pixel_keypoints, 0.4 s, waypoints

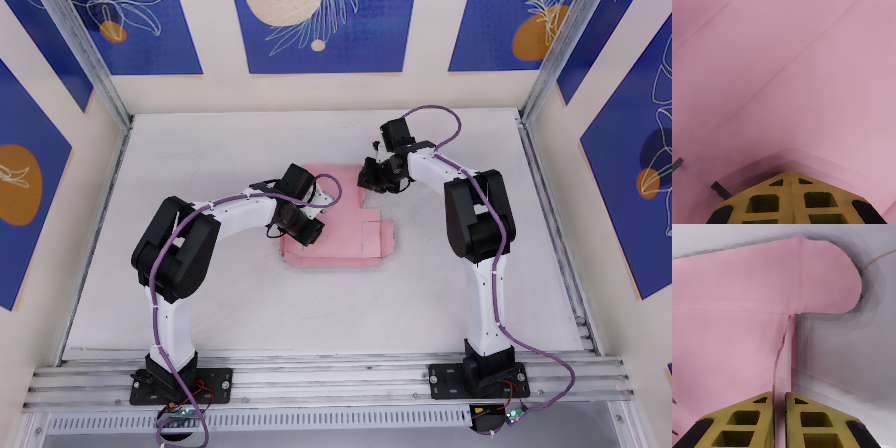R 72 -101 1134, -48 18 86, 87 26 42, 5. L -56 27 1077, 36 31 88, 73 50 -47, 0. Camera 955, 0 -51 -86

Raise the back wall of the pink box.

R554425505526444507531447504 L455497505479524505474518505
